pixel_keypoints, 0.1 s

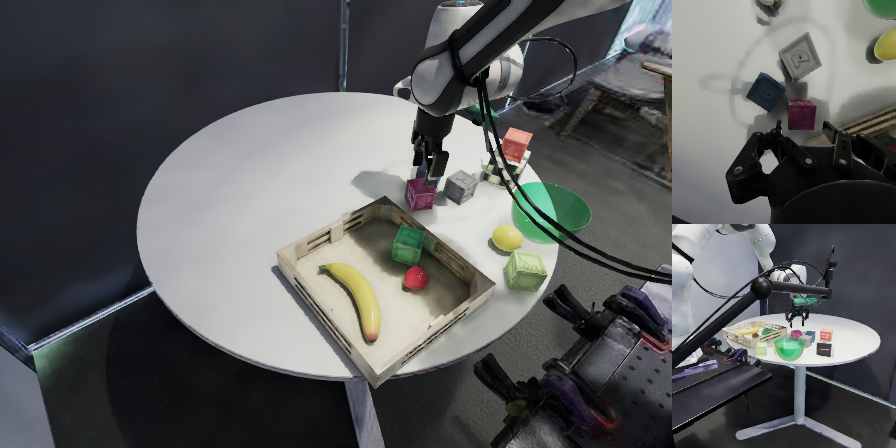R 196 -113 857, -1 71 71, 17 70 -69, 74. Camera 608, 1 -71 -71

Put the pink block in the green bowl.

R597356498
